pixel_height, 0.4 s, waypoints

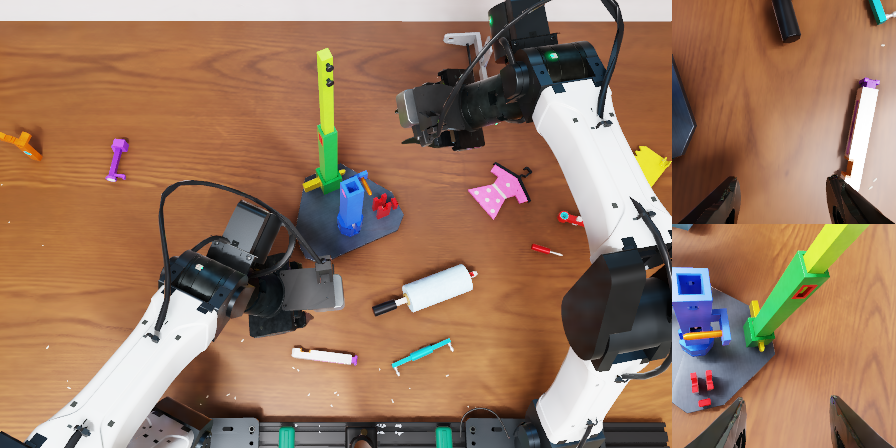R 98 684 385, -72 68 12, -20 -36 91, 37. L -48 797 161, 47 88 6, 9 2 -100, 40. Camera 909, 0 94 33, 100 0 0

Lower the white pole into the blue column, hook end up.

R408126225500500500499 L295347073498524557501
